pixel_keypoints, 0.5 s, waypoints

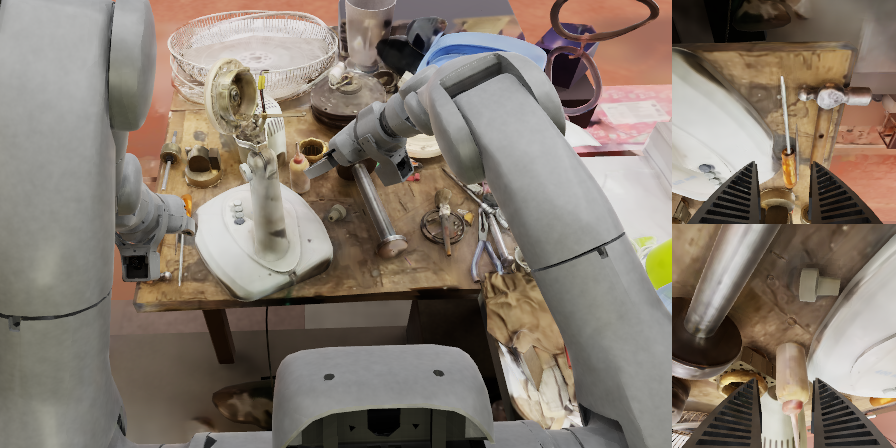R -32 -118 1124, -52 19 83, -61 60 -52, 51. L -285 11 993, -3 13 99, -100 2 -4, 49. Camera 868, 1 -65 -76

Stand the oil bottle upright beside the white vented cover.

done
